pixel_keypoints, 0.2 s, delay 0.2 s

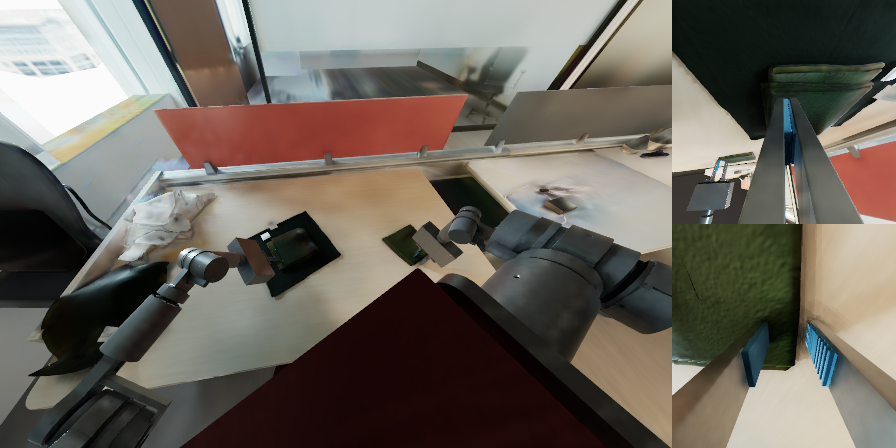R 341 138 765, -8 54 84, 56 72 -41, 33. L -220 138 697, 35 19 92, -59 -71 38, 0. Base. Head -34 50. Camera 694, 0 -64 -77

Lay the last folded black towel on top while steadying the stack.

R598530496581547488585553506 E500500
